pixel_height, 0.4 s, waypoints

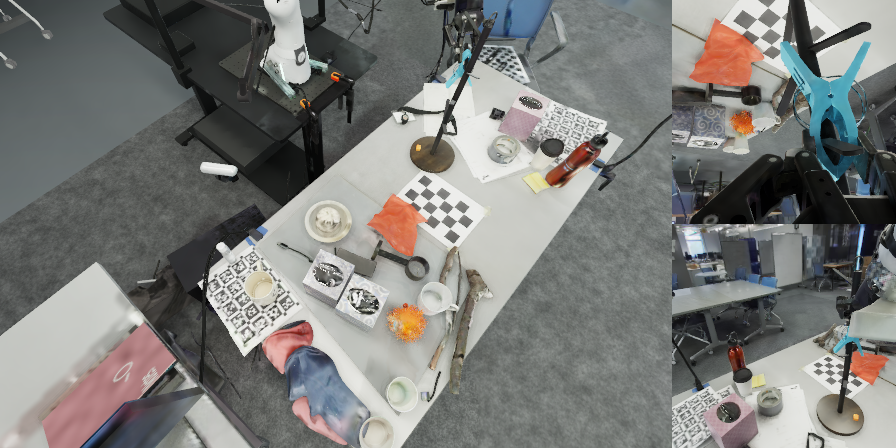R 374 629 855, 8 72 -69, 100 -10 2, 32. Camera 1028, 0 89 45, 100 0 0

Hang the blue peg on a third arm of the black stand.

R467057399500500500468
